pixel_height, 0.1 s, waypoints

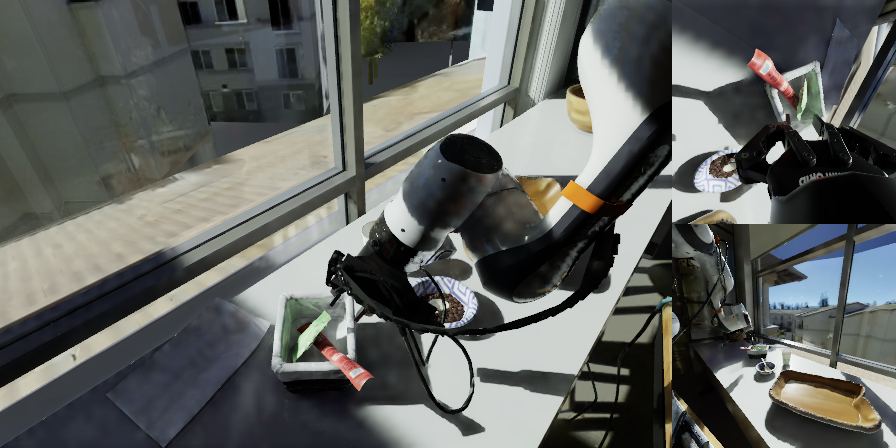R -13 483 460, -44 88 19, -83 -48 29, 45. Camera 645, -4 56 83, 100 7 0

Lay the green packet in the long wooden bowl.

R337309156500508506499
